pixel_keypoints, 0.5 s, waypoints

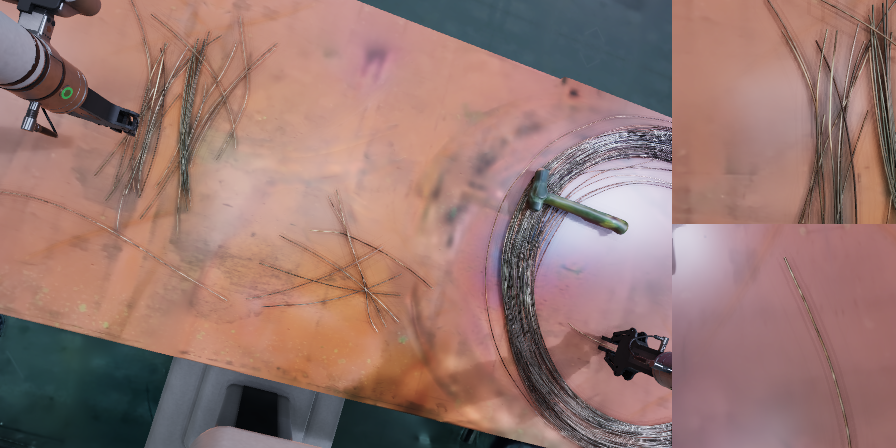R 517 231 774, -2 3 100, -38 93 -3, 13. L -303 -139 582, -3 6 100, 97 25 2, 12. Camera 709, 15 -3 -99

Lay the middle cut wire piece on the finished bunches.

R860733390805681409797712408 L315378530356424523338398524
